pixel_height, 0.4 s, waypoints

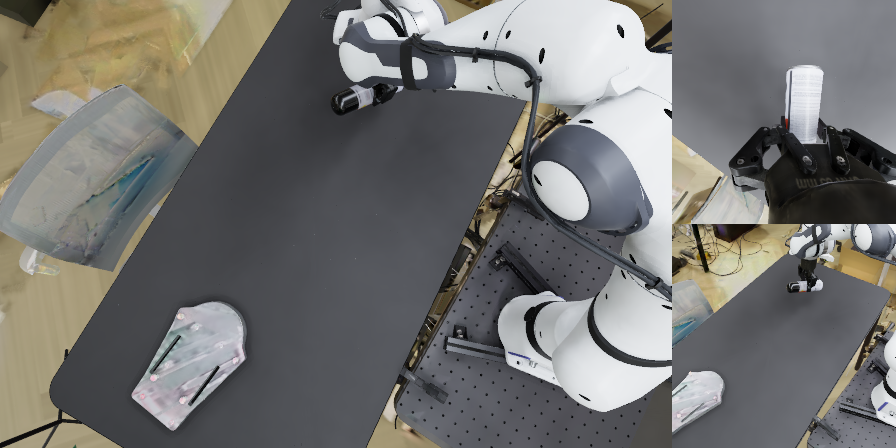R 80 872 500, -2 100 -8, 55 -6 -83, 53. Camera 973, 0 98 21, 100 0 0

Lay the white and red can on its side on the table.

R384074063515505484460
